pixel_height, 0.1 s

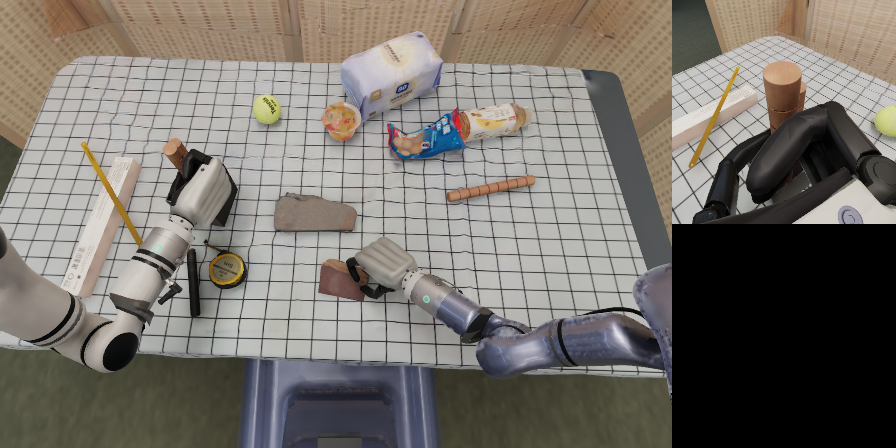R 44 732 152, -51 80 -32, -55 -2 83, 11, tips -5 95 111, -20 108 139, -22 77 84, -37 81 73, -51 82 59. L -267 560 318, -56 52 64, 75 0 66, 22, tips -4 93 120, 16 115 145, 16 79 82, 31 83 70, 47 86 60. Camera 739, -1 93 36, 100 1 0

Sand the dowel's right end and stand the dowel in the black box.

R360285005499500499500 L194180152499500500478t500500500i500500500
